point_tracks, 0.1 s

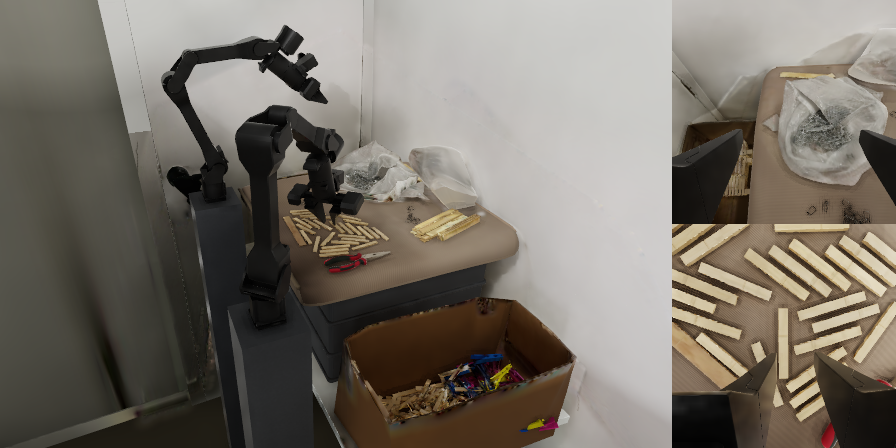R -18 -9 1196, 13 73 67, 91 17 -37, 27. L -53 -394 1441, 71 42 57, 38 46 -80, 86. Camera 632, 1 -88 -48
0: (321.9, 183.5, 1.116)
1: (321.0, 218.9, 1.205)
2: (337.4, 221.9, 1.187)
10: (289.5, 74.1, 1.373)
11: (325.1, 101.6, 1.399)
12: (313.2, 93.4, 1.484)

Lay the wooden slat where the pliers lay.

0: (304.1, 177.1, 1.159)
1: (298.7, 213.6, 1.240)
2: (316.2, 213.1, 1.239)
10: (289.5, 74.1, 1.373)
11: (325.1, 101.5, 1.399)
12: (313.2, 93.4, 1.484)
